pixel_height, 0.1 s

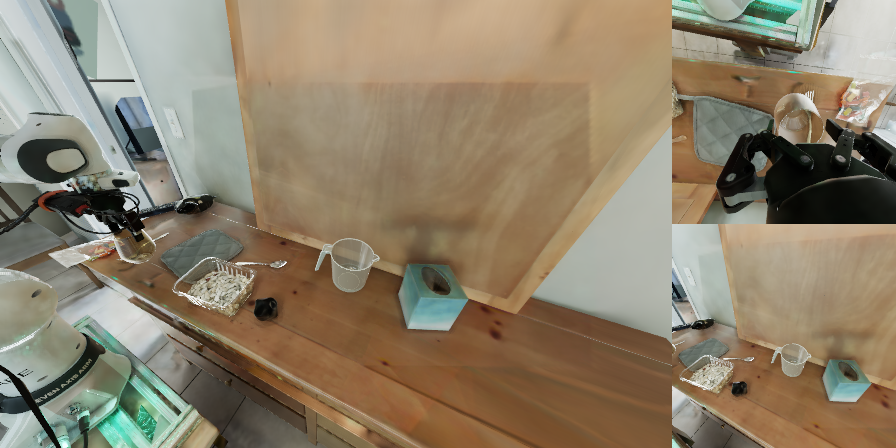R -626 444 521, -1 100 -1, -96 0 29, 88. Camera 536, 3 57 82, 100 -5 0

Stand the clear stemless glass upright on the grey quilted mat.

R130239088502500500500
